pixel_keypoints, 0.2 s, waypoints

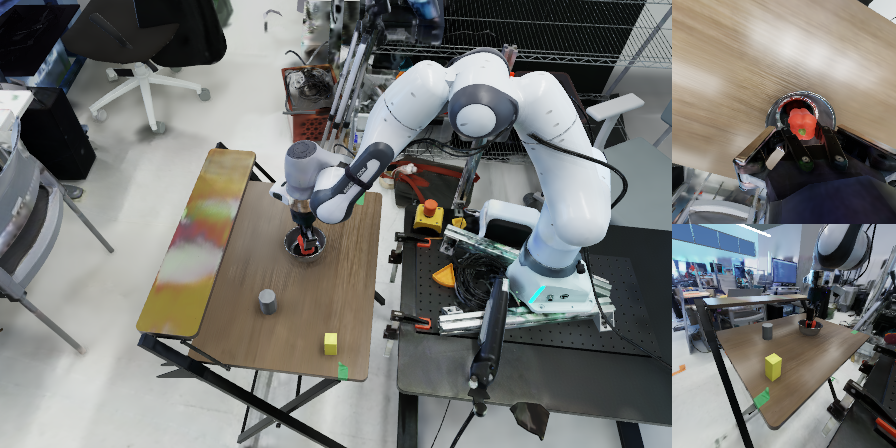R -85 49 1427, -1 64 76, 28 74 -62, 41. Camera 1174, 1 -64 -77

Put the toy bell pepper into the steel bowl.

R469485501469522493471530510
